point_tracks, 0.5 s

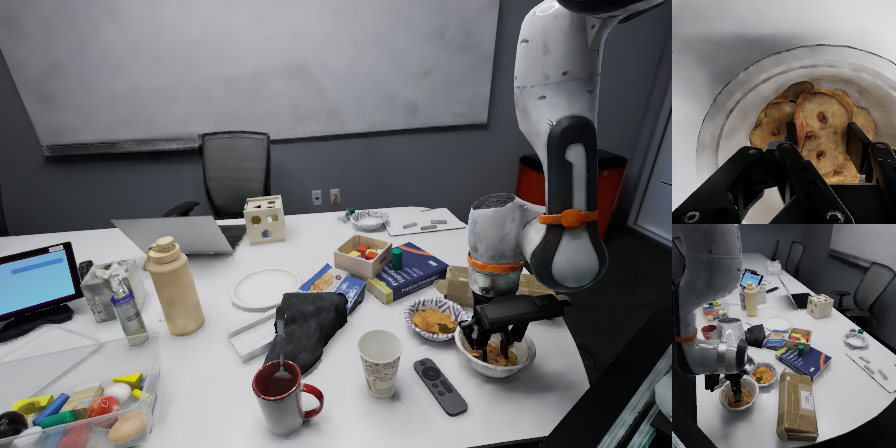R 331 275 738, 16 93 34, -99 17 0, 40. Camera 615, -7 -91 -42
0: (493.4, 306.7, 0.697)
1: (507.9, 352.5, 0.738)
2: (479.6, 357.4, 0.738)

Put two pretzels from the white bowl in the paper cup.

0: (499.2, 280.6, 0.673)
1: (509.4, 329.2, 0.719)
2: (481.4, 334.0, 0.715)
